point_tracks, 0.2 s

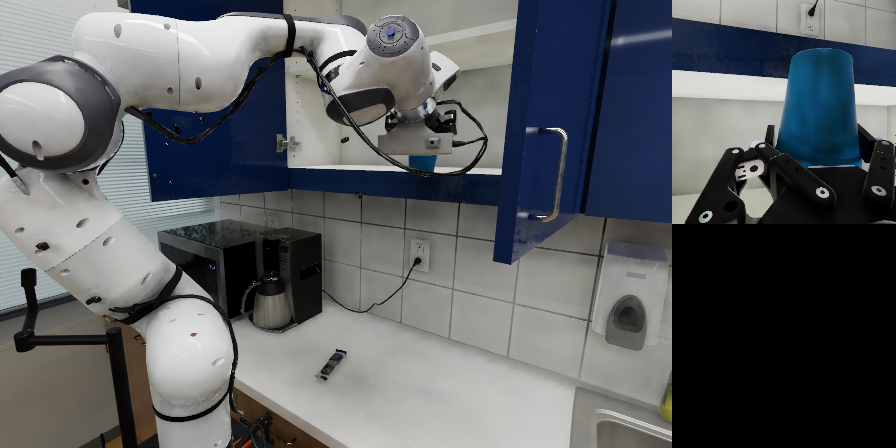R 205 -192 776, 37 19 91, -92 -5 39, 78. Camera 696, 0 -98 -21
0: (417.5, 114.2, 0.667)
1: (448.3, 138.6, 0.757)
2: (404.3, 140.8, 0.795)

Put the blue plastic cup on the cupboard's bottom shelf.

0: (422.5, 93.9, 0.659)
1: (456.7, 121.7, 0.741)
2: (412.4, 123.4, 0.787)
